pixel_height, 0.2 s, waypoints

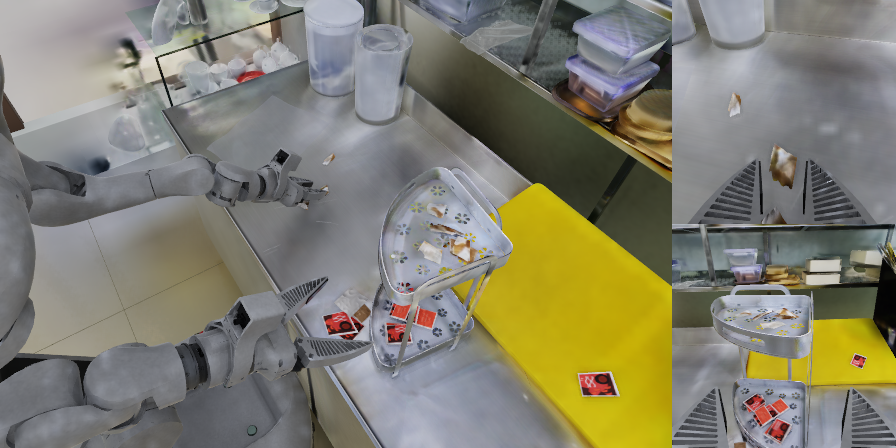R 12 665 359, 78 38 50, 53 3 -85, 119. L -56 943 889, 53 64 55, 73 0 -69, 43. Camera 983, 0 78 63, 100 0 0

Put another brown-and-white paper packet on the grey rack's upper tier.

L318188035500505500501
